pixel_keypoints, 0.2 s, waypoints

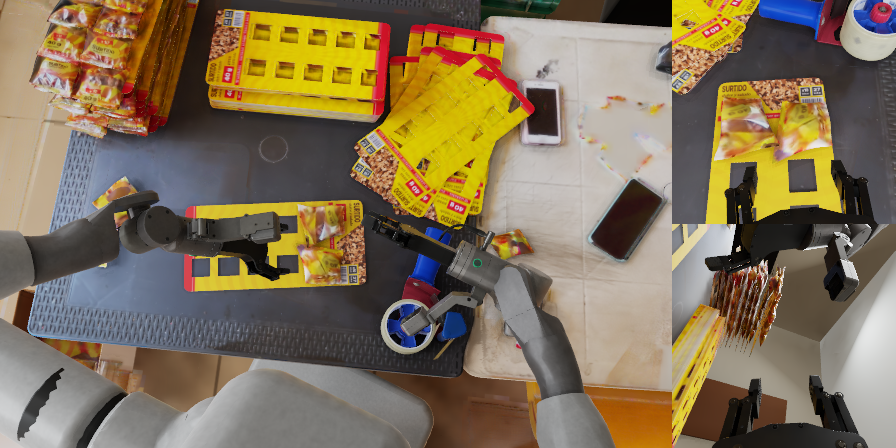R 57 -6 985, -89 -43 12, -19 11 -98, 46. L -94 44 1093, 71 14 69, 6 96 -26, 71. Camera 1142, 0 -26 -96

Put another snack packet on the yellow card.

R605544500539491502533498498 L376524501436574502432494503
